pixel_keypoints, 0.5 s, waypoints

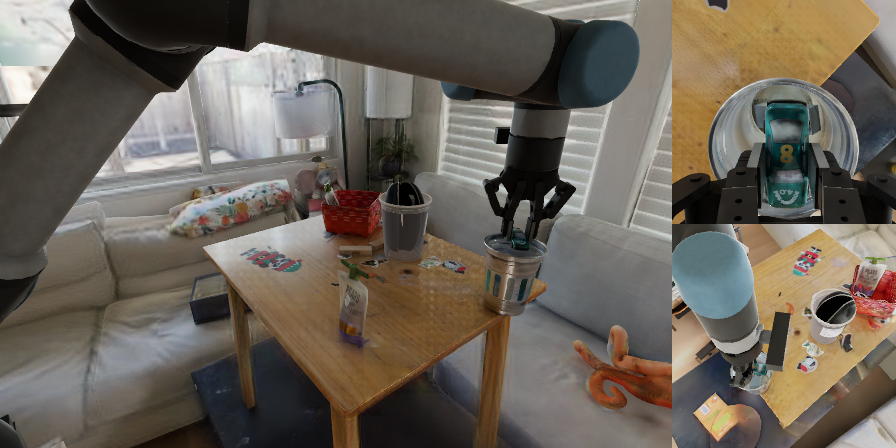R 305 9 605, 2 92 38, 98 6 -20, 24. Camera 398, -2 -92 -38

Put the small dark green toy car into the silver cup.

R689439525671541519683541528
